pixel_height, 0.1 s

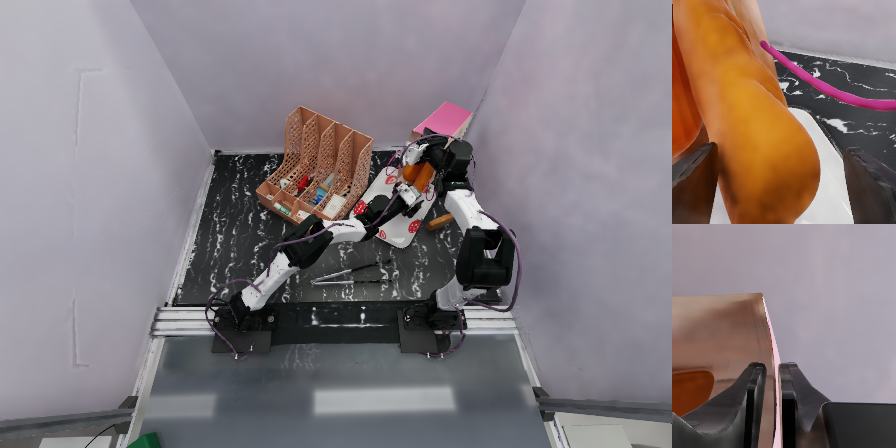R 279 618 704, -45 -1 89, 18 -98 8, 5. L 280 799 597, 82 -13 55, 57 23 -79, 61. Camera 951, 0 86 51, 100 1 0

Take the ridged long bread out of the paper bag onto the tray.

R424133333500500500495 L416193144500497502501
